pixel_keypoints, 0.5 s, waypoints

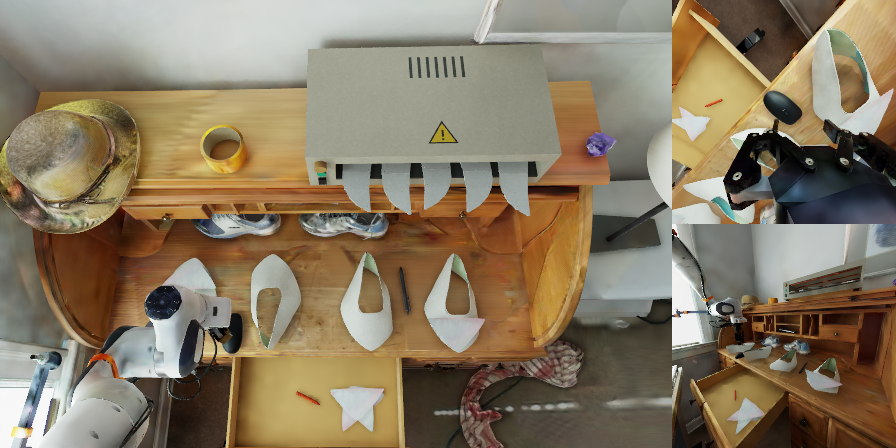R -313 252 1191, 4 31 95, -70 -67 25, 80. Camera 1435, -2 -34 -94

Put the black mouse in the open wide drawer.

R376672514407672524373668507
